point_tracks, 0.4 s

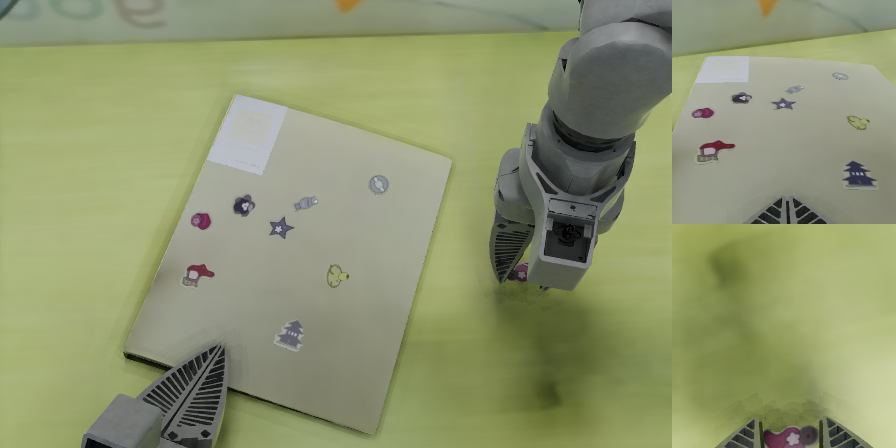R 182 46 874, -1 50 87, -98 -18 9, 31. L -111 127 843, 32 -52 80, 94 30 -18, 0. Camera 817, 0 -51 -86
0: (553.0, 207.4, 0.770)
1: (552.4, 276.9, 0.872)
2: (498.8, 266.9, 0.876)
10: (153.6, 453.8, 0.748)
11: (225.5, 364.4, 0.842)
12: (205.8, 357.3, 0.845)

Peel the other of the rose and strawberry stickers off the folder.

0: (618.6, 210.9, 0.782)
1: (609.9, 279.4, 0.883)
2: (560.5, 270.6, 0.888)
10: (154.0, 453.8, 0.748)
11: (225.8, 364.4, 0.841)
12: (206.1, 357.2, 0.845)
